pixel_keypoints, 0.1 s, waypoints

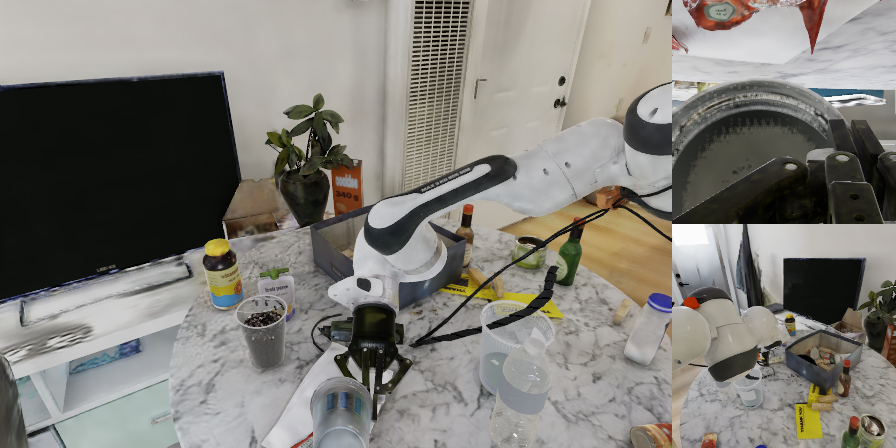R 54 288 593, -9 79 -61, 99 3 -11, 6. Camera 584, -2 -90 -44

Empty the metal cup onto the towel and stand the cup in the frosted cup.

R541648437528767470542769468
